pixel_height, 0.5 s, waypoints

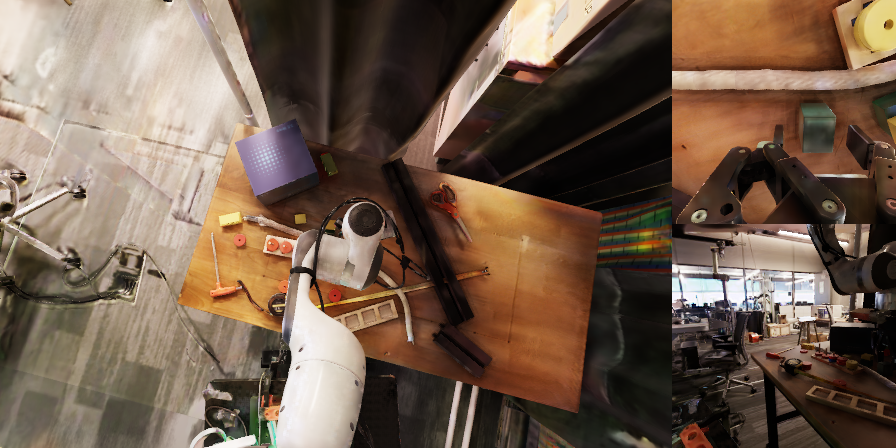R 56 952 118, 0 100 0, -83 0 56, 57. Camera 989, 0 99 17, 100 0 0

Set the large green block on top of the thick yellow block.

R355239023500501500494
